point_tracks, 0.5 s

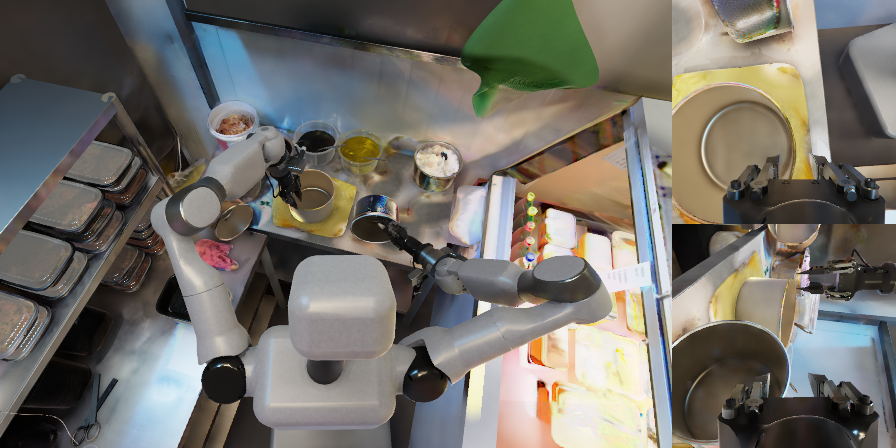R 142 -8 1240, -62 -53 58, -26 -56 -79, 43. L -129 -69 1316, 21 52 83, -33 84 -44, 33. Camera 1243, 0 -50 -86
0: (407.0, 242.2, 1.170)
1: (381.5, 227.1, 1.265)
2: (378.2, 215.9, 1.215)
10: (287.3, 182.6, 1.217)
11: (295.4, 210.2, 1.305)
12: (301.1, 197.7, 1.328)

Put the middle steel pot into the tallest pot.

0: (394.2, 235.4, 1.201)
1: (370.4, 220.8, 1.295)
2: (366.7, 209.6, 1.245)
10: (269.3, 195.0, 1.175)
11: (277.6, 213.7, 1.286)
12: (283.4, 196.9, 1.296)
